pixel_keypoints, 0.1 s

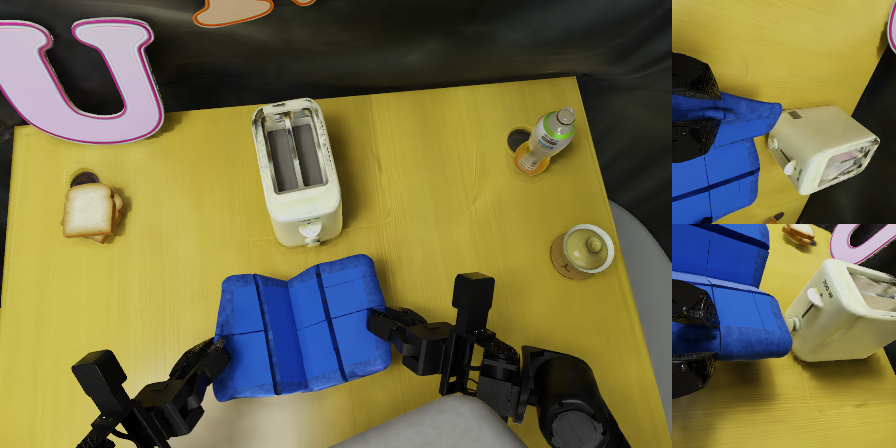R 68 144 890, -51 -24 82, 85 -3 52, 22. L -182 183 840, 32 -46 83, 86 -22 -46, 16. Camera 1018, 0 -29 -96

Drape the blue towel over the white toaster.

R595672489540628495549626482 L338759491388673495378675487
